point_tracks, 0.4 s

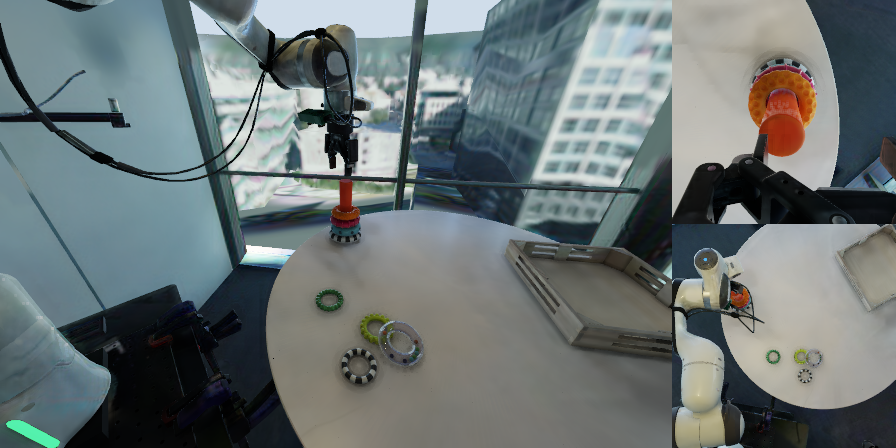R 12 -157 746, 0 88 47, -50 -41 76, 87. Camera 424, -1 -88 -47
0: (340.2, 130.5, 0.690)
1: (349.6, 177.1, 0.705)
2: (331.4, 168.4, 0.787)

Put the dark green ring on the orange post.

0: (338.6, 136.2, 0.643)
1: (348.7, 185.9, 0.659)
2: (329.3, 175.6, 0.741)
